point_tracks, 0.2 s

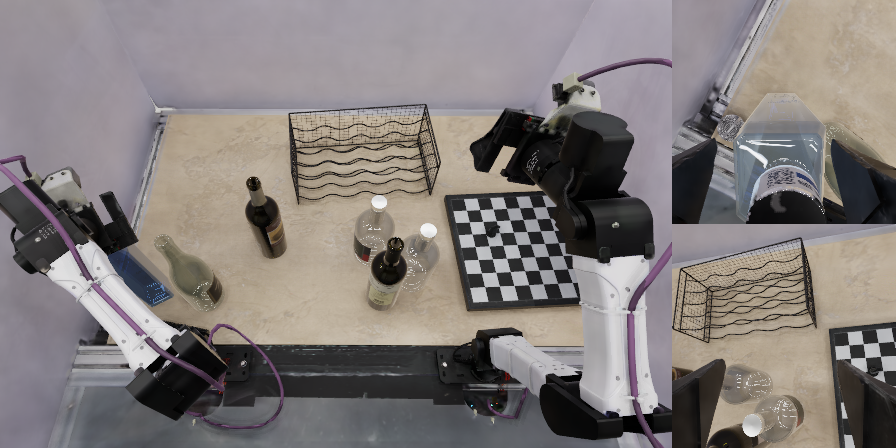R 276 -124 683, -13 -62 78, 96 11 25, 88. L -440 43 773, -30 -8 95, 87 -44 23, 87. Camera 949, 0 -48 -88
0: (538.1, 189.2, 0.590)
1: (472.9, 144.6, 0.670)
2: (528.1, 154.9, 0.697)
10: (85.8, 256.7, 0.659)
11: (131.7, 234.1, 0.785)
12: (75.0, 259.4, 0.760)

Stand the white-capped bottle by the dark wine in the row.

0: (535.4, 194.4, 0.594)
1: (468.4, 153.1, 0.676)
2: (524.0, 160.3, 0.702)
10: (83.6, 258.4, 0.646)
11: (131.0, 235.7, 0.773)
12: (72.7, 261.2, 0.748)
